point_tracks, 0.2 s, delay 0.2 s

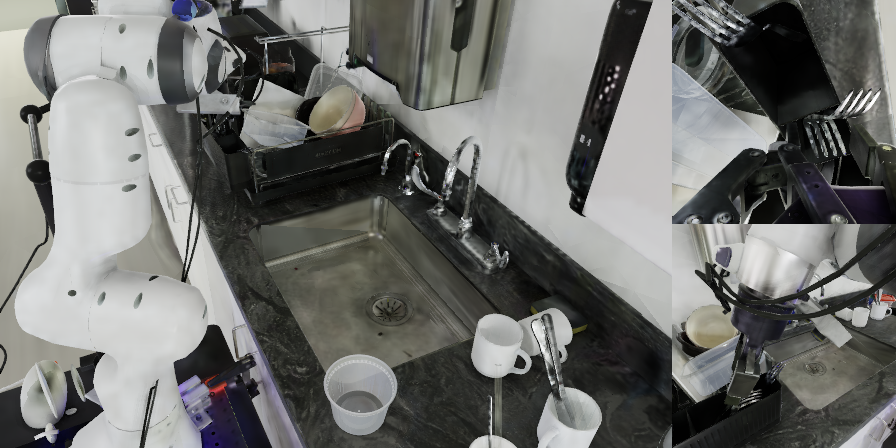R -289 -247 1364, -4 50 87, -100 -2 -3, 39. Camera 809, 1 -80 -59
0: (211.0, 89.3, 1.260)
1: (230.8, 124.1, 1.365)
2: (206.6, 123.4, 1.363)

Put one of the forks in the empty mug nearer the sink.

0: (210.9, 89.1, 1.259)
1: (222.7, 123.7, 1.363)
2: (214.5, 123.5, 1.363)
